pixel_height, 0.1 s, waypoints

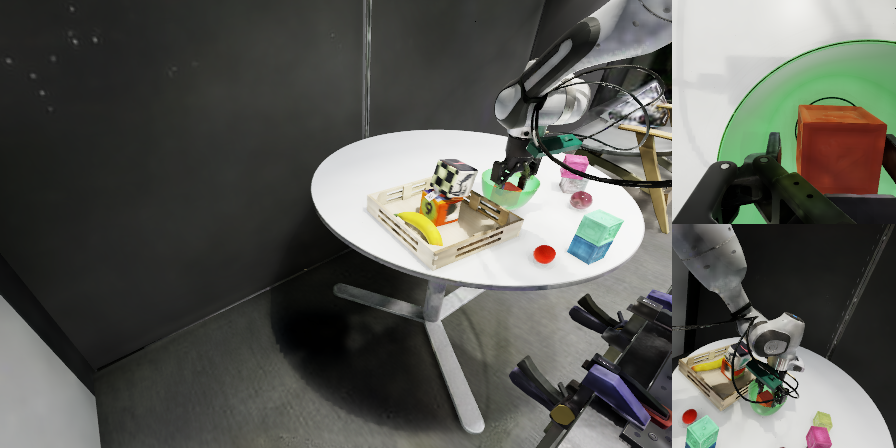R 487 477 823, 3 100 -2, -95 2 -30, 74. Camera 525, -2 57 82, 100 4 0

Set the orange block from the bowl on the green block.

R507190046502500504501
